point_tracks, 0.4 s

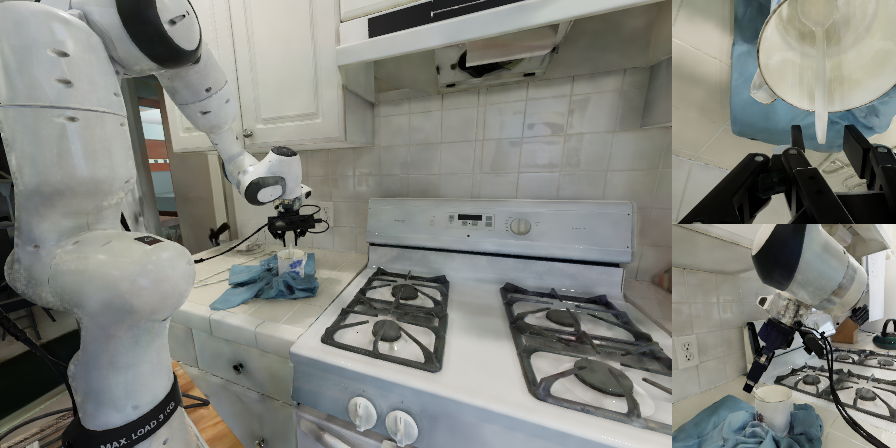R -158 63 941, -7 74 67, -98 8 -19, 31. Camera 396, -4 -97 -22
0: (288.3, 215.8, 0.860)
1: (297.5, 241.6, 0.945)
2: (282.5, 243.1, 0.936)

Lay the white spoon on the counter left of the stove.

0: (288.5, 217.4, 0.867)
1: (297.7, 242.9, 0.952)
2: (282.8, 244.4, 0.942)
